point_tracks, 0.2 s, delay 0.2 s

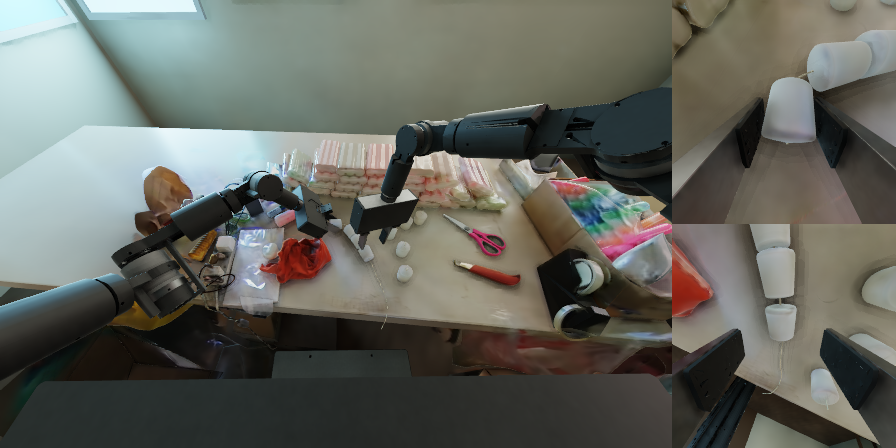R 105 50 631, -12 70 70, 92 -19 35, 62. L -7 1 747, 64 35 69, 23 76 -60, 38. Base. Head 0 52. Camera 613, -2 -61 -79
0: (383.6, 210.3, 0.546)
1: (359.7, 244.4, 0.616)
2: (384.2, 238.1, 0.645)
10: (308.5, 210.7, 0.665)
11: (336.0, 230.9, 0.729)
12: (332.0, 217.9, 0.765)
base: (0.000, 0.000, 0.000)
head: (0.000, 0.906)

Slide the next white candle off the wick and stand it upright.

0: (382.7, 211.6, 0.549)
1: (359.0, 245.4, 0.619)
2: (383.4, 239.1, 0.648)
10: (307.6, 210.5, 0.666)
11: (334.9, 230.3, 0.732)
12: (331.2, 218.0, 0.765)
